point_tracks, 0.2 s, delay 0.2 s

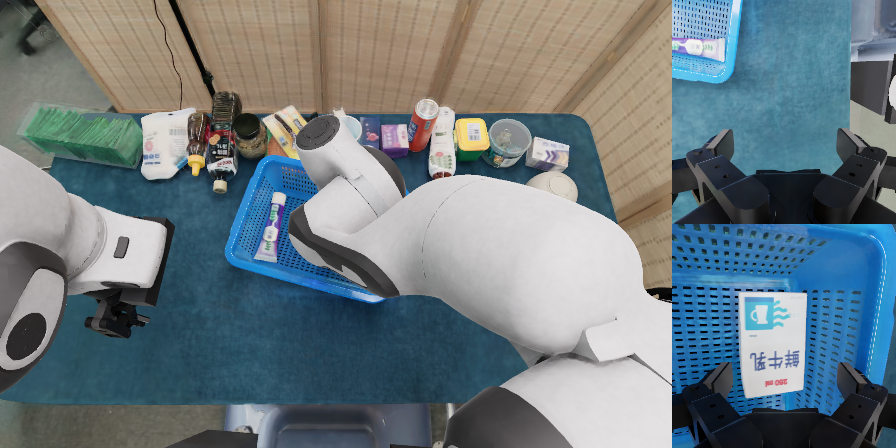R 68 14 813, 29 44 85, 93 9 -36, 85. L -262 88 535, 0 37 93, -7 93 -37, 85. Camera 843, 0 -37 -93
0: (353.9, 203.1, 0.711)
1: (345.0, 228.1, 0.832)
2: (391.9, 232.7, 0.794)
10: (101.2, 262.5, 0.423)
11: (139.9, 324.4, 0.515)
12: (158.9, 250.8, 0.554)

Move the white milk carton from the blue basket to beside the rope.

0: (352.0, 200.2, 0.723)
1: (343.9, 224.4, 0.845)
2: (389.9, 229.5, 0.806)
